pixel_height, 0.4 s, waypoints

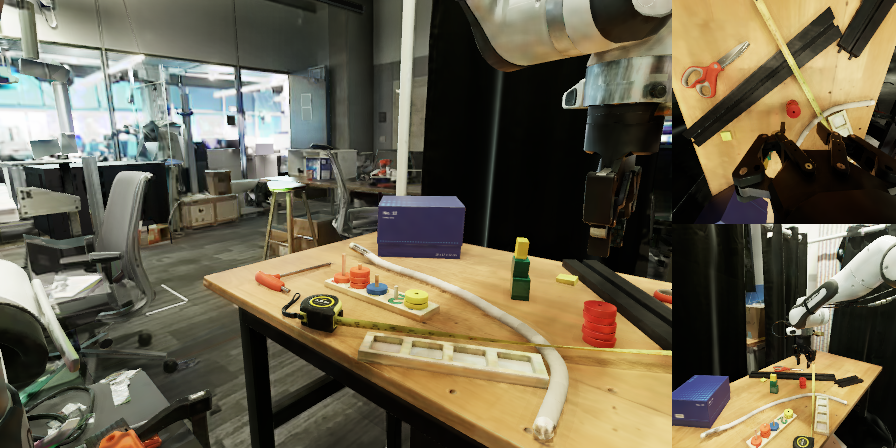R 339 138 482, 0 100 0, -73 0 -68, 56. Camera 271, 0 21 98, 100 2 0

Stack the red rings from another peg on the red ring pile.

done
